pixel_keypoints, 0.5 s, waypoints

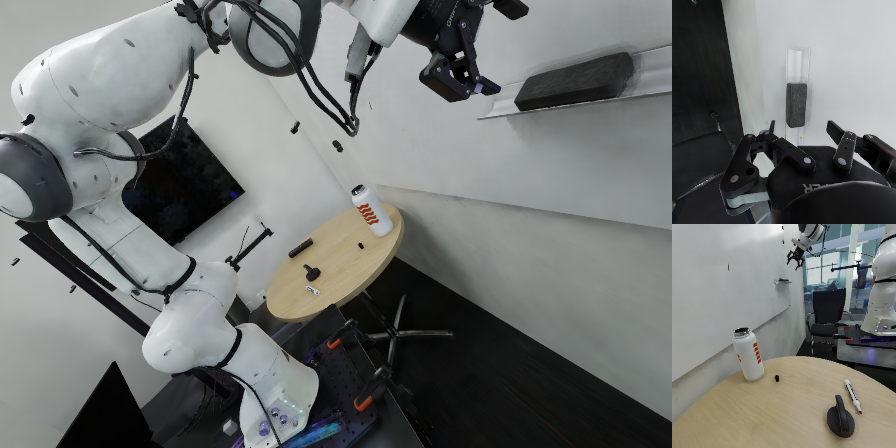R 213 -209 350, 90 20 40, 28 -95 -14, 87. Camera 585, -55 -75 -36

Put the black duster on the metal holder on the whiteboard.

R597175504
